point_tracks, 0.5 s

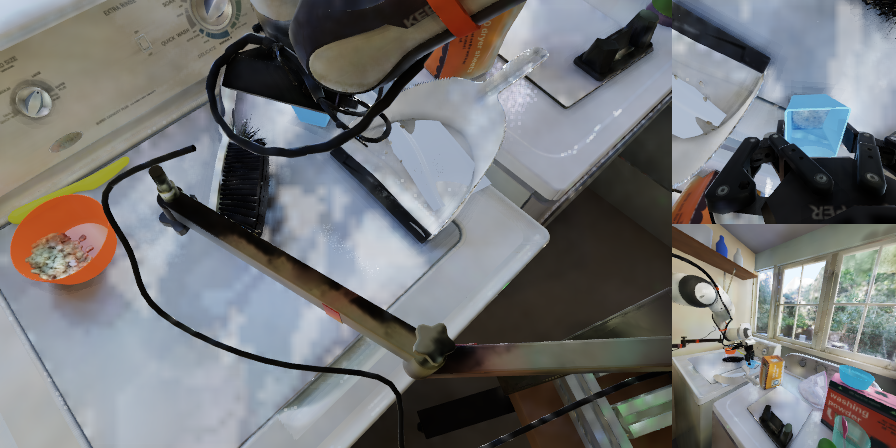R -29 -194 656, 9 25 96, -94 -30 16, 62. Camera 533, 0 -46 -89
0: (304.6, 45.9, 0.541)
1: (342.6, 103.6, 0.650)
2: (292.4, 90.3, 0.663)

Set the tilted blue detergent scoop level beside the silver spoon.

0: (304.3, 47.9, 0.543)
1: (331.8, 102.3, 0.655)
2: (302.1, 94.5, 0.663)
